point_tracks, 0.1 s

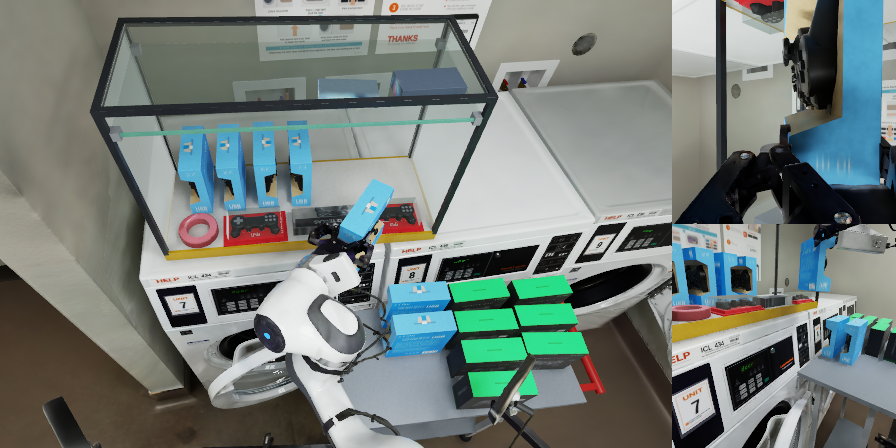R 43 13 927, 44 -47 77, -87 -43 23, 55. Camera 1028, 7 -58 -81
0: (331.2, 259.2, 0.836)
1: (370.5, 237.3, 0.919)
2: (340.4, 222.7, 0.936)

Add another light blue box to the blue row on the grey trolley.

0: (328.2, 272.7, 0.823)
1: (368.0, 249.2, 0.900)
2: (355.2, 240.1, 0.911)
